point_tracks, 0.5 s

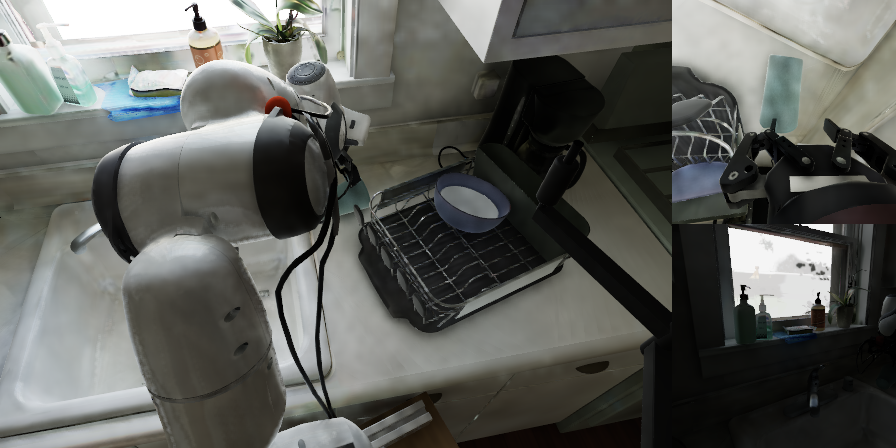R 19 -123 1042, 21 40 89, -52 -72 45, 82. Camera 835, 0 -62 -78
0: (332.8, 145.0, 0.935)
1: (355.2, 187.4, 1.019)
2: (332.8, 159.3, 1.065)

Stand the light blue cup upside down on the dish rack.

0: (307.8, 166.4, 0.926)
1: (343.9, 204.1, 0.996)
2: (323.7, 174.2, 1.054)
